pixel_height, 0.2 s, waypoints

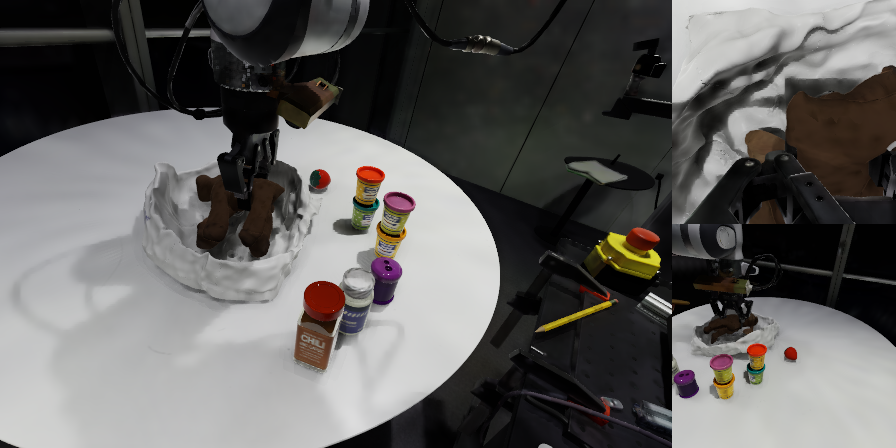R -92 285 443, 2 100 -1, -26 0 -97, 46. Camera 366, 8 58 81, 99 -14 0

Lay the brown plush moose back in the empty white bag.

R251207060500500501468
